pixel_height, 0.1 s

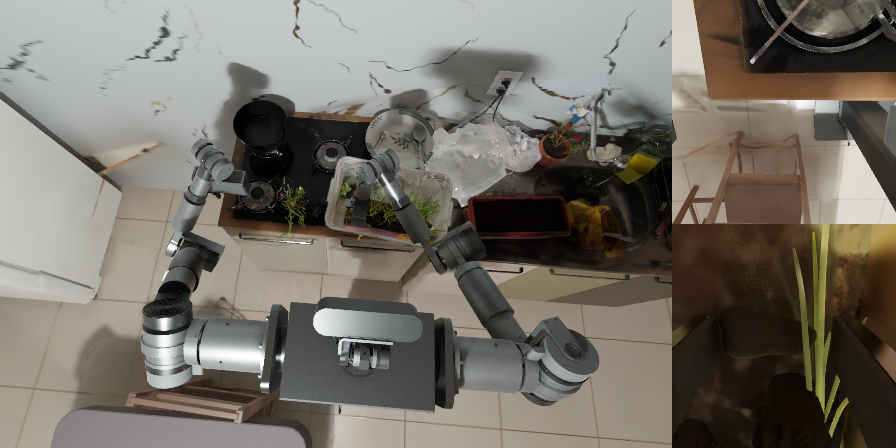R 86 1222 467, -1 100 0, 20 1 98, 41. L -339 1143 496, -1 100 0, 99 1 -10, 80. Camera 1308, 0 94 33, 100 0 0

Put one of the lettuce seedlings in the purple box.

R360214085500500500511 L232197165
